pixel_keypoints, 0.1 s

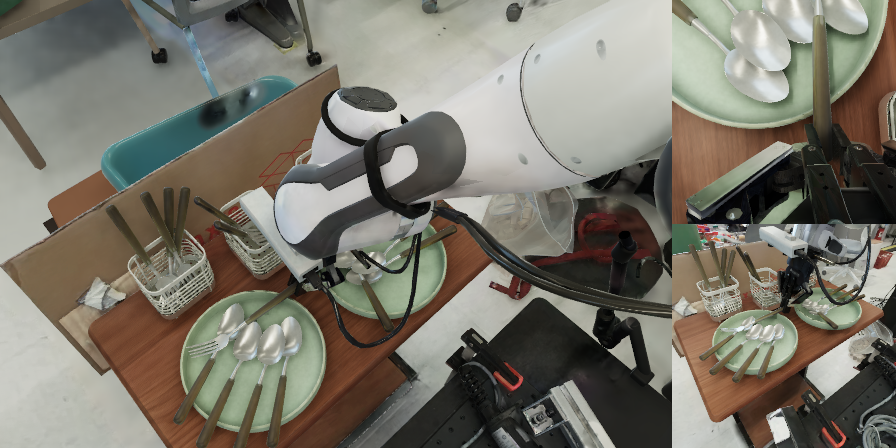R -57 92 865, -27 69 67, -59 -67 44, 15. Camera 822, 0 -55 -84

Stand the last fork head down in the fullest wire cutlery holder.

R484508496467594500460580493
